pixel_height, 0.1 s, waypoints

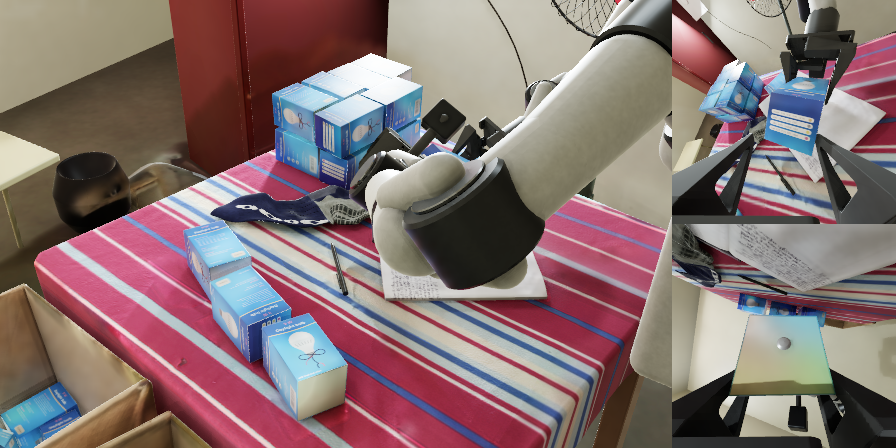R 190 601 997, -82 38 -44, 53 21 -82, 66. L 113 556 936, 32 49 81, 73 42 -54, 74. Camera 755, 0 56 83, 100 0 0

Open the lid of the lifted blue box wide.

R461180154500501501496 L414175194500499501501
